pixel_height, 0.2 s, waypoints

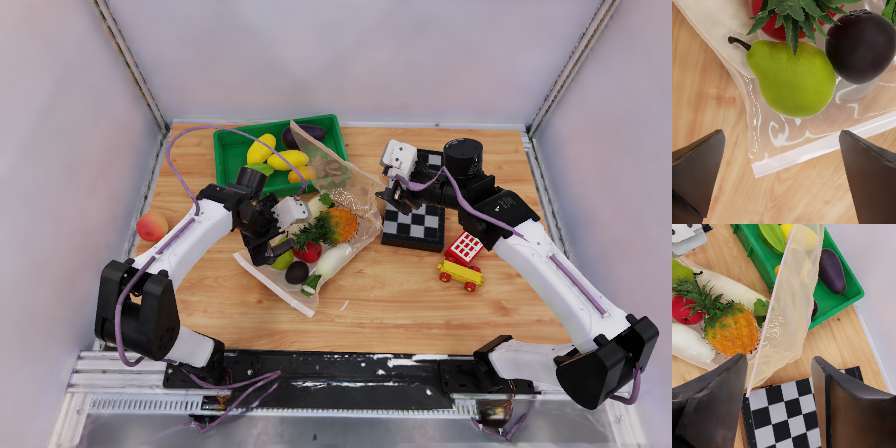R 98 644 477, -78 36 50, 35 -41 84, 46. L -157 847 445, 35 92 20, 37 6 -93, 86. Camera 959, 0 86 51, 100 -1 0

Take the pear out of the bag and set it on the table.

R385182315500500500499 L269252094492501504501
